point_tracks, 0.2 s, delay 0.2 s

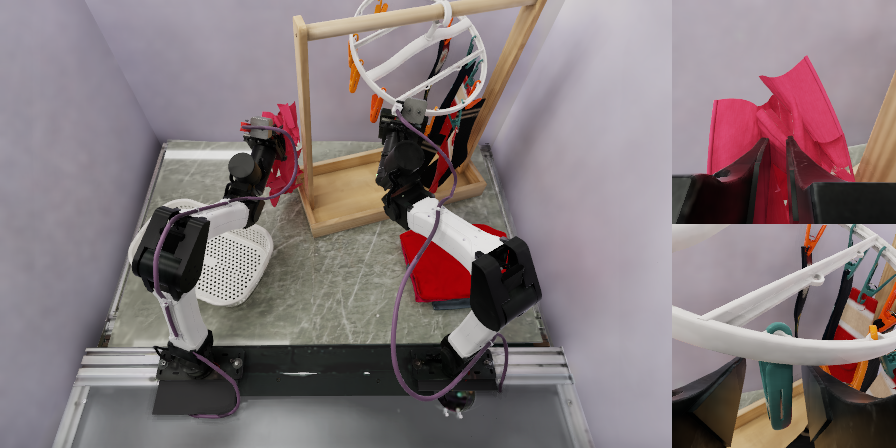R 158 -250 832, 25 -92 29, 97 22 -13, 45. L -144 -248 935, 26 -93 25, 96 22 -17, 12. Camera 957, 2 -52 -85
0: (394.8, 160.2, 0.798)
1: (391.6, 111.2, 0.836)
2: (420.2, 116.6, 0.828)
10: (265.0, 169.0, 0.905)
11: (285.3, 127.9, 0.932)
12: (273.4, 125.6, 0.938)

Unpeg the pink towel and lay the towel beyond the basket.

0: (393.7, 161.0, 0.798)
1: (390.7, 112.8, 0.839)
2: (419.3, 118.2, 0.830)
10: (270.5, 147.2, 0.974)
11: (278.8, 105.8, 0.996)
12: (271.9, 106.1, 1.001)
